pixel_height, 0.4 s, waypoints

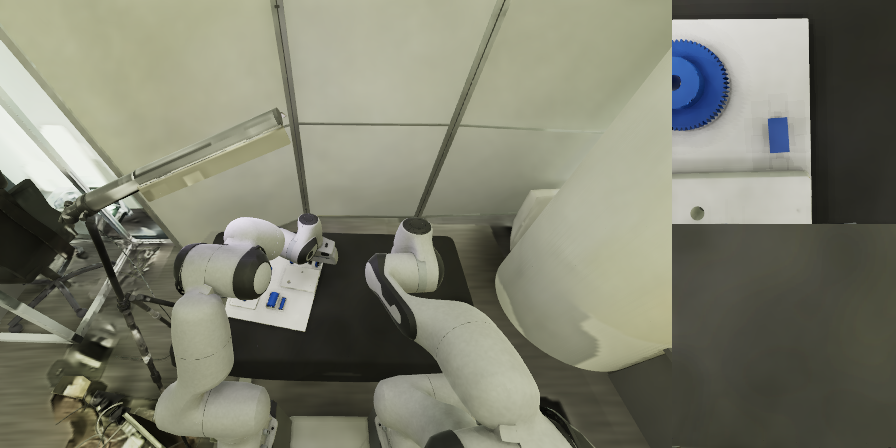R 196 809 458, 0 100 1, 100 0 5, 78. L -95 1026 675, 1 100 1, 98 -1 -20, 24. Camera 1116, 0 75 66, 100 0 0

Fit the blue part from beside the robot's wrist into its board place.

R398282307500500500501 L314261085499499501499
